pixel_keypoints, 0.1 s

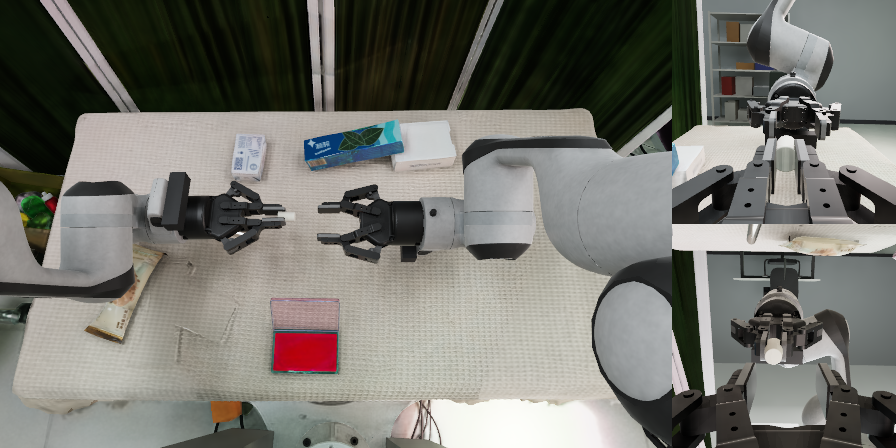R -14 -1 744, -100 0 1, -1 93 -36, 42. L -105 -13 750, 100 -1 -4, 0 92 -39, 13. Camera 859, 1 -37 -93

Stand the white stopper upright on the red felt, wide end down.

R555503506484475504484531501 L374501490445510499445491494
